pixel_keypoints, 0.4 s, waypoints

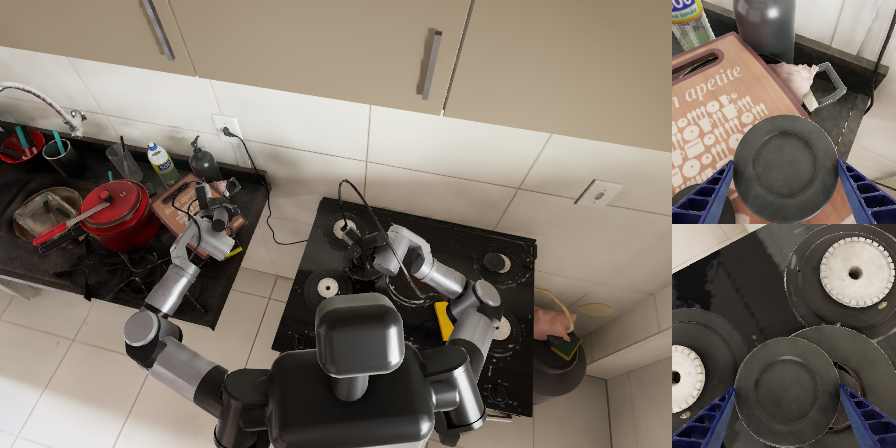R 63 115 1330, -36 13 92, 69 -63 36, 82. L -382 -48 1310, -19 -34 92, 96 -25 11, 83. Camera 1251, -2 -52 -85

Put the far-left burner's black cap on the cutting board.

R504537531481558527498529526 L378495499395472499367482500
